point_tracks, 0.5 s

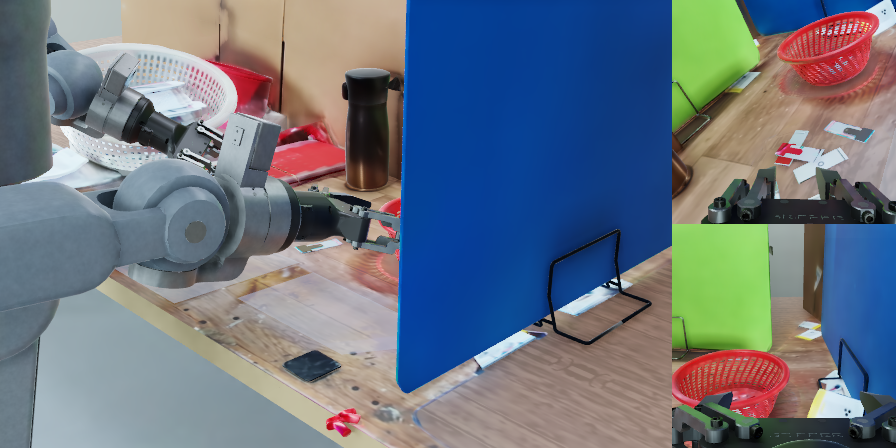R 74 -6 935, 73 1 68, 65 29 -70, 103. L -121 -64 1254, 88 46 10, -27 68 -68, 34. Camera 483, -1 -93 -38
0: (321.8, 216.8, 0.853)
1: (365.6, 203.0, 0.978)
2: (446.6, 235.9, 0.892)
10: (177.4, 141.4, 1.242)
11: (245.9, 192.3, 1.235)
12: (258.6, 168.0, 1.272)

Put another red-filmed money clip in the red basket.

10: (181.3, 147.2, 1.222)
11: (254.5, 195.3, 1.226)
12: (259.8, 175.9, 1.272)
